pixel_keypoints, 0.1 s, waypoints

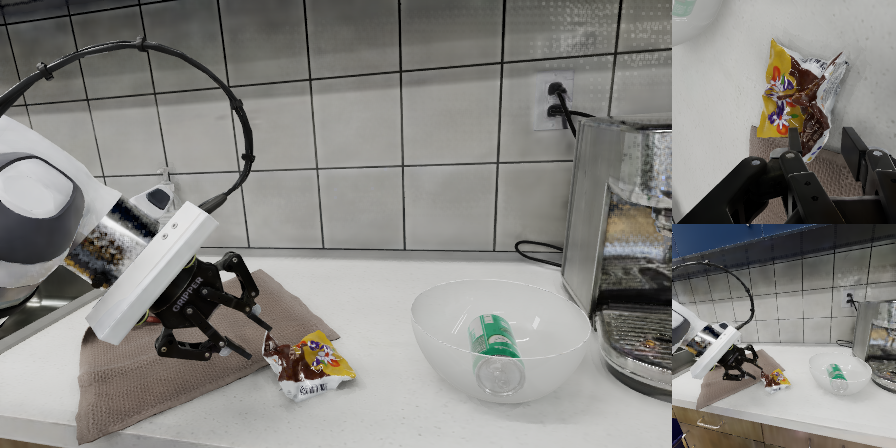R -103 138 505, 65 62 44, -57 78 -26, 36. Camera 333, -6 -96 -26

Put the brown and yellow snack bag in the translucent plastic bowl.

R342588505437637508407698506
